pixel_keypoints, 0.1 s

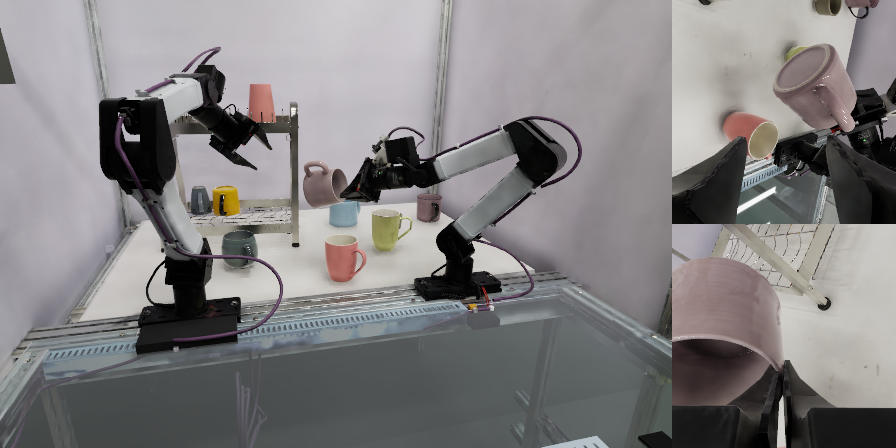R 25 -82 1137, -74 1 67, 60 46 65, 3. L -192 -170 1040, 41 35 84, 61 -79 4, 56. Camera 469, 0 -95 -31

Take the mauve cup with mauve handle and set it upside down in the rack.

R541442491502435485503439481 L399355489440378486423421474
